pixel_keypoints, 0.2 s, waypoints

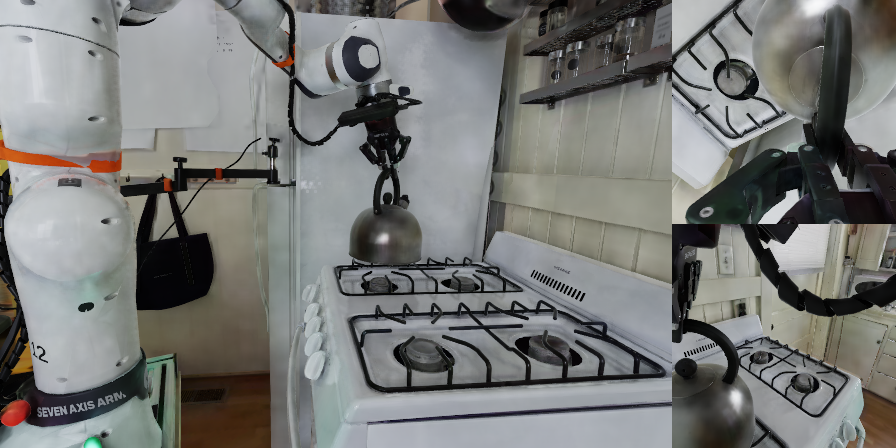R 139 -129 850, 24 91 33, -85 3 53, 18. Camera 293, 2 -99 -17

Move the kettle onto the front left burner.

R538365497551434502544435492
